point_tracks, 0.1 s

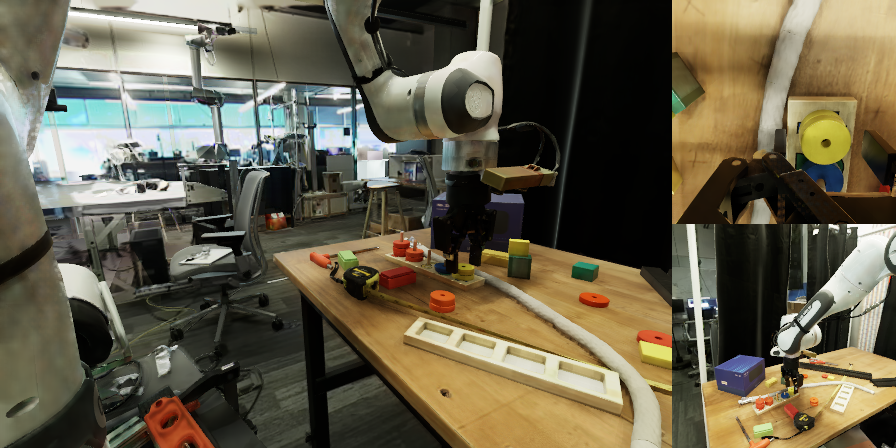R 230 74 597, 4 98 21, -85 14 -51, 56. Camera 246, -3 -98 -22
0: (466.5, 198.9, 0.572)
1: (476.7, 260.8, 0.616)
2: (449.5, 269.3, 0.578)

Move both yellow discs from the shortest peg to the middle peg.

0: (467.5, 203.3, 0.573)
1: (476.9, 264.7, 0.618)
2: (450.0, 273.5, 0.579)
